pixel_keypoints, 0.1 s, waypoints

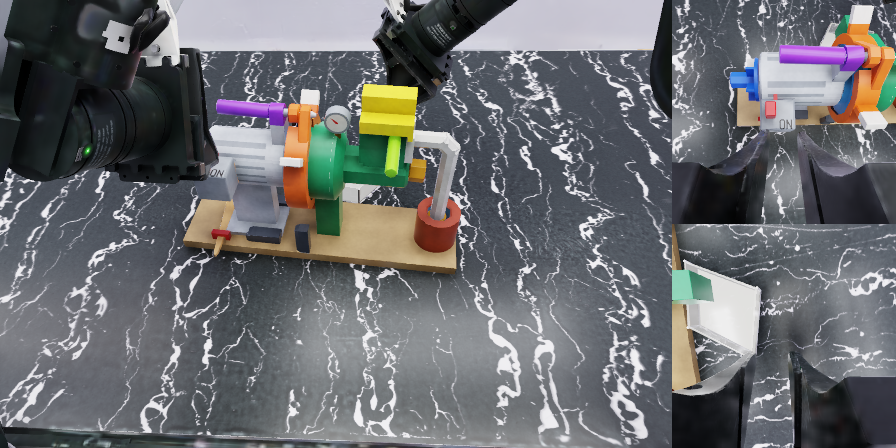R 73 -166 658, -66 37 65, 25 -71 66, 29. L -130 -71 465, 19 -28 94, 98 5 -18, 25. Camera 483, -2 -67 -74

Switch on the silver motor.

R630239524552339516559306521 L291434531378395529338390521
